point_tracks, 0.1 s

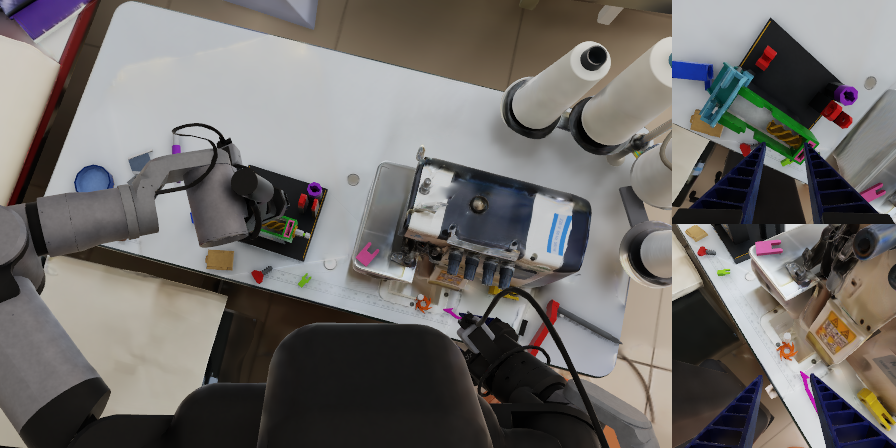R 208 182 1033, -47 -37 80, 73 -67 12, 49. L -127 -15 1041, 11 3 99, 93 -36 -9, 40. Camera 1159, 0 -18 -98
0: (499.9, 364.0, 0.937)
1: (439.1, 339.5, 1.029)
2: (466.5, 312.7, 1.037)
10: (247.6, 212.1, 0.922)
11: (280.7, 209.5, 1.039)
12: (249.8, 221.5, 1.044)

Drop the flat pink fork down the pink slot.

0: (501.9, 364.7, 0.938)
1: (440.8, 340.2, 1.030)
2: (469.0, 313.0, 1.038)
10: (255.2, 216.9, 0.920)
11: (288.2, 213.7, 1.036)
12: (256.9, 223.3, 1.043)
